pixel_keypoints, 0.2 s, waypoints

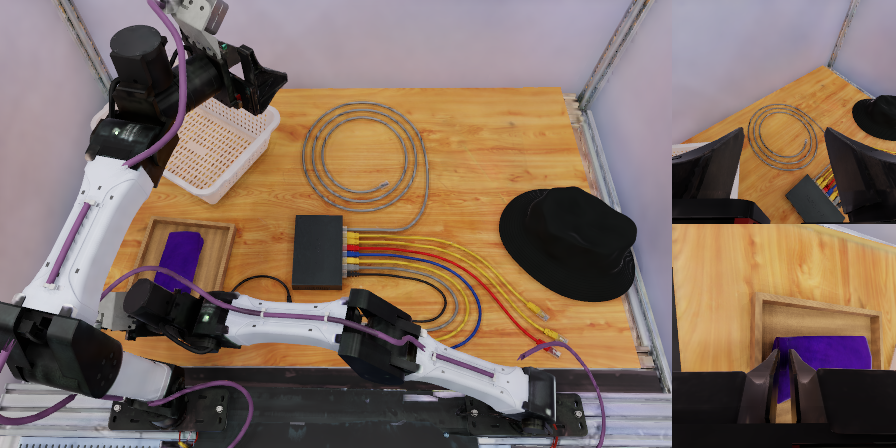R -344 154 956, -76 -2 65, 10 -99 9, 9. L -113 -236 765, 66 -61 44, 75 52 -41, 84. Camera 958, -1 -50 -87

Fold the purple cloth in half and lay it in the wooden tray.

R354640509318636511319620510 L361324500449283500400241500
